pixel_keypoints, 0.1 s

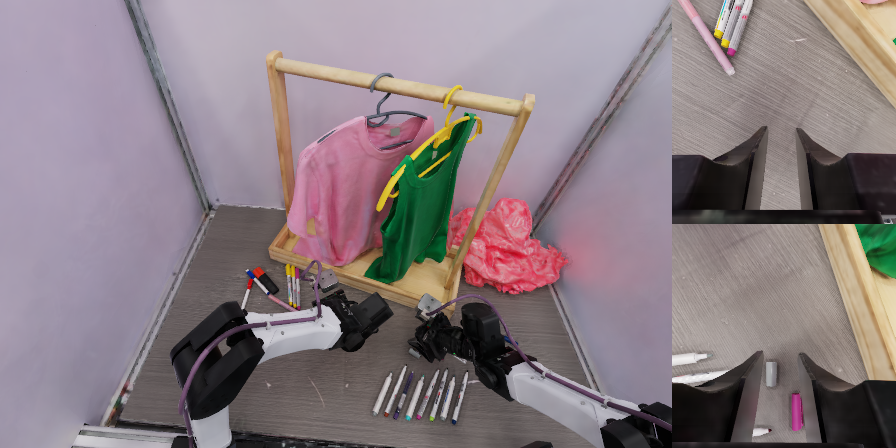R 195 275 827, -66 -6 75, 60 -64 48, 32. L -8 238 857, -27 -11 96, 90 -38 21, 27. Camera 864, 1 -69 -73

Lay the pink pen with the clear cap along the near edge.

R624691500572681498585652502 L505652524495620519478637510
